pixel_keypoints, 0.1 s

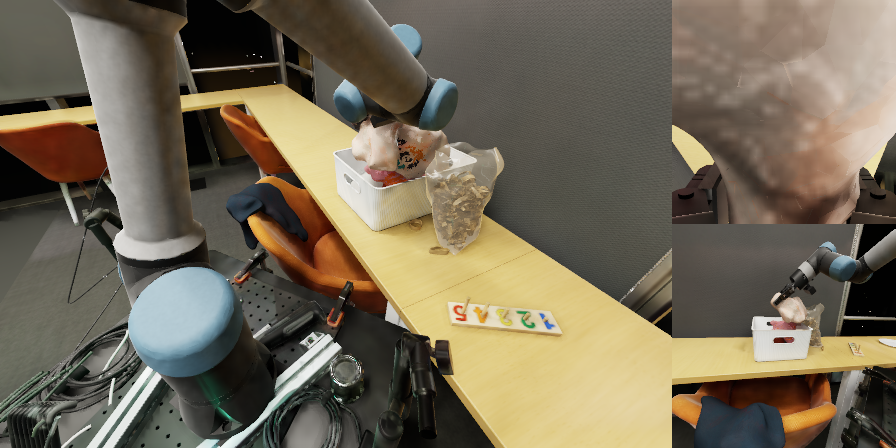R 86 -298 794, -14 14 98, -92 34 -18, 40. Camera 536, -3 -79 -61

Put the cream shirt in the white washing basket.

R542328517533360510528363519
